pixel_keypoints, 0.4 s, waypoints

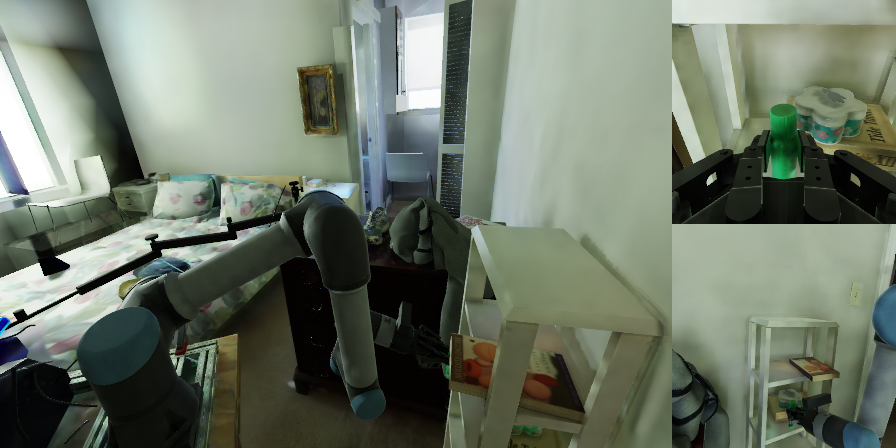R 292 338 783, 94 33 -12, -24 38 -89, 24. Camera 562, -9 -92 -37

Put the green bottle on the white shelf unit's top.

R562587441609609428610616453
